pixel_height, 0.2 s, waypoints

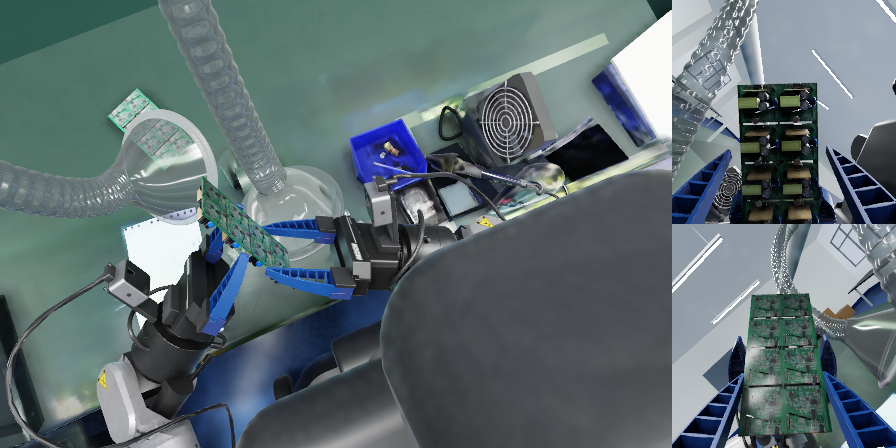R -77 637 65, -95 -30 3, -20 69 70, 76. L -113 611 81, 54 -51 67, 20 -69 -69, 94. Camera 950, 0 99 16, 100 0 0

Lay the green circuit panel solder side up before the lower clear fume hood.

R277253313500497498485 L236244334500499501501
